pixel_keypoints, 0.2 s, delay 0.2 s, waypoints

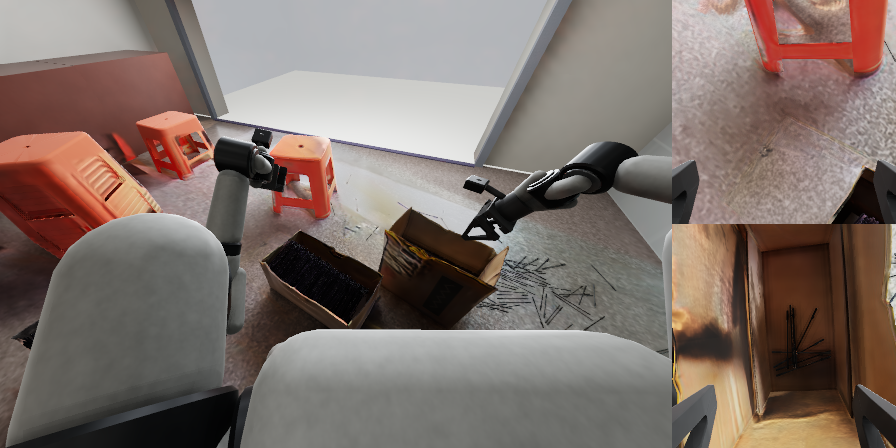R 355 15 557, -34 49 80, 69 -44 57, 69. L -209 -133 623, -11 -6 99, 98 18 12, 89. Base. Camera 774, 0 -71 -71

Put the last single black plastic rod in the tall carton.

R689455462634510464646486474 L418422501447438500412428501 B500500500
